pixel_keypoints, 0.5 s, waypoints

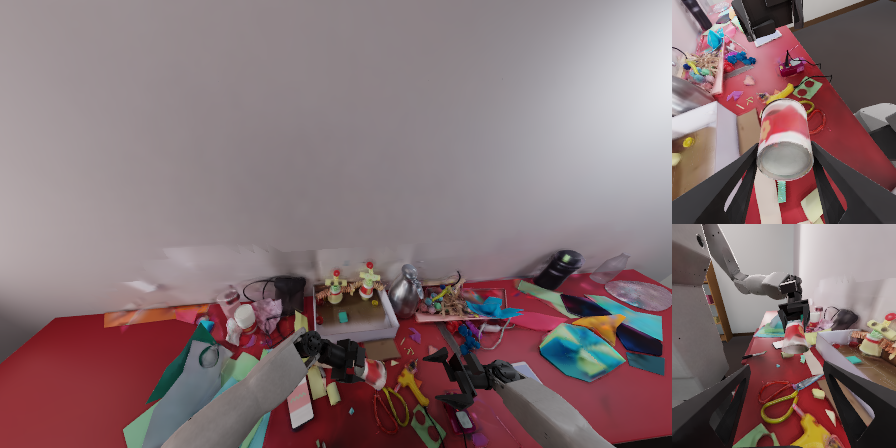R 290 457 563, -100 0 -2, -1 -54 84, 89. L 83 462 604, 79 55 28, -21 66 -72, 59. Base. Camera 894, 0 -84 -55

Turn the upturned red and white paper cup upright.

R612728502580765503568698502 L483718491522745446521704449 B500500500
